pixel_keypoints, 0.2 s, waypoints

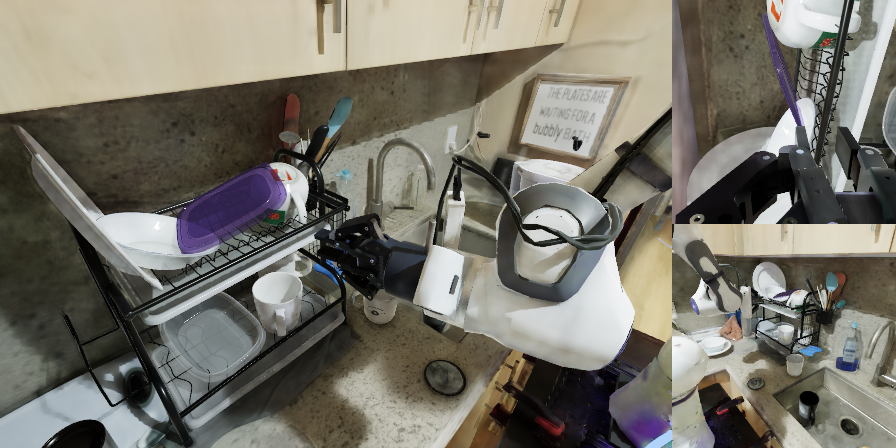R -16 29 488, -82 -24 52, 9 84 53, 27. Camera 638, -1 -85 -52

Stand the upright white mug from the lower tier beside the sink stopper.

R548601531486545572484582539
